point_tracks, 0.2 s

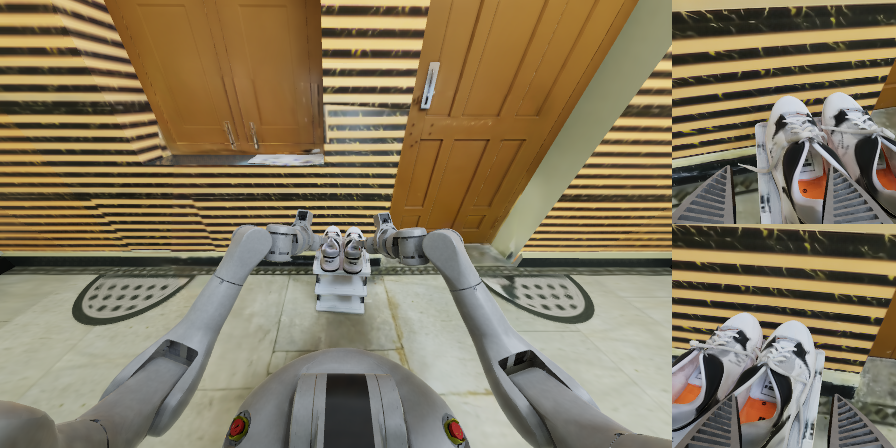R 127 71 785, -16 7 99, 98 -9 16, 78. L -81 60 794, 16 5 99, 98 11 -17, 78. Base. Camera 985, 0 -84 -54
0: (378.2, 242.4, 0.667)
1: (355.7, 242.9, 0.777)
2: (378.7, 240.3, 0.793)
10: (307.2, 239.3, 0.676)
11: (327.9, 240.0, 0.786)
12: (304.9, 237.2, 0.802)
base: (0.000, 0.000, 0.000)

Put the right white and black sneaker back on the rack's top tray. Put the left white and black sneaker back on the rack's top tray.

0: (385.6, 250.9, 0.638)
1: (360.1, 247.7, 0.748)
2: (385.3, 244.6, 0.765)
10: (300.3, 247.7, 0.647)
11: (323.7, 244.8, 0.757)
12: (298.5, 241.3, 0.774)
